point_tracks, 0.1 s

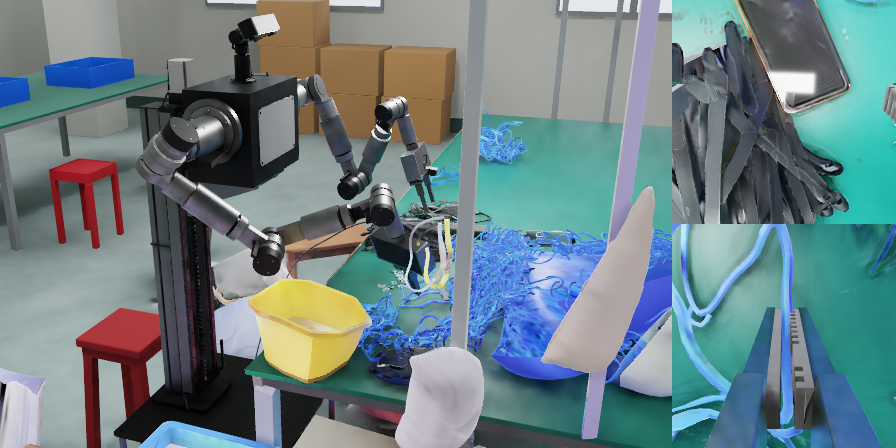R 202 166 1856, 32 76 57, 66 25 -71, 4. L 281 -63 2231, 31 92 23, -31 32 -90, 92. Camera 869, 0 -94 -34
0: (403.7, 254.9, 1.788)
1: (413.0, 288.5, 1.864)
2: (420.0, 291.5, 1.847)
10: (417.7, 165.8, 2.204)
11: (425.3, 208.8, 2.181)
12: (432.5, 197.8, 2.281)

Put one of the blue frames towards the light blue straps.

0: (404.0, 253.9, 1.789)
1: (413.7, 287.9, 1.864)
2: (419.6, 290.4, 1.850)
10: (417.8, 165.8, 2.204)
11: (425.4, 208.8, 2.181)
12: (432.6, 197.8, 2.281)
